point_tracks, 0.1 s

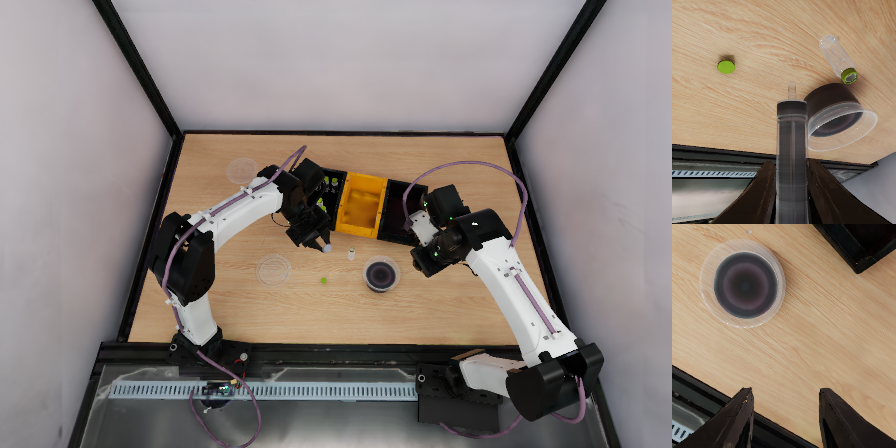R 199 84 835, -14 31 94, 84 -47 28, 35. L -30 53 923, 45 62 64, 75 -65 9, 15. Camera 968, 0 -49 -87
0: (445.9, 247.6, 0.722)
1: (414.3, 267.1, 0.827)
2: (433.1, 255.0, 0.843)
10: (299.4, 215.0, 0.845)
11: (329.5, 240.8, 0.924)
12: (318.8, 249.9, 0.921)

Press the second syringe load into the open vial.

0: (447.2, 246.6, 0.716)
1: (414.4, 265.2, 0.821)
2: (433.6, 252.8, 0.837)
10: (293.6, 225.4, 0.853)
11: (314.7, 246.2, 0.952)
12: (308.0, 250.2, 0.952)
